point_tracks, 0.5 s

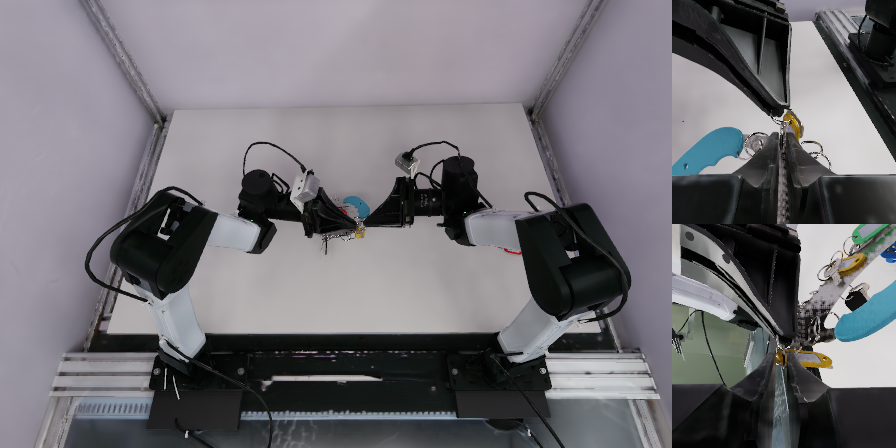R 75 -11 788, -99 0 16, 16 13 98, 3. L 27 -4 789, 98 11 -14, -16 85 -50, 2. Camera 853, -3 -49 -87
0: (430.4, 219.0, 0.769)
1: (371.2, 218.1, 0.777)
2: (372.0, 219.7, 0.800)
10: (293.4, 216.3, 0.805)
11: (348.0, 226.6, 0.783)
12: (349.5, 217.8, 0.794)

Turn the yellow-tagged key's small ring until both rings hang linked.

0: (429.2, 225.2, 0.766)
1: (371.1, 214.1, 0.781)
2: (371.8, 216.3, 0.800)
10: (292.8, 216.2, 0.806)
11: (347.6, 225.6, 0.785)
12: (348.9, 217.5, 0.795)
